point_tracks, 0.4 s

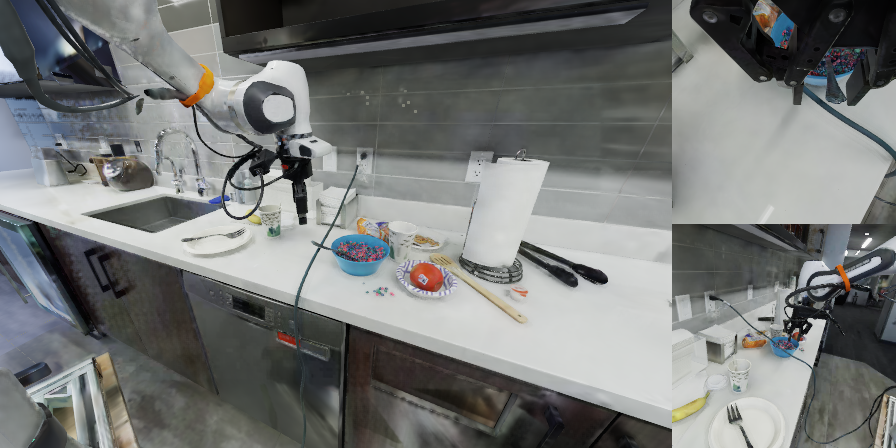R -93 -19 622, 3 88 48, 21 46 -86, 42. Camera 402, 1 -92 -40
0: (297.5, 174.0, 0.565)
1: (301.4, 212.3, 0.649)
2: (303.1, 222.3, 0.595)

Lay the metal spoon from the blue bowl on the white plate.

0: (315.0, 187.5, 0.553)
1: (316.7, 224.5, 0.638)
2: (319.8, 235.9, 0.584)
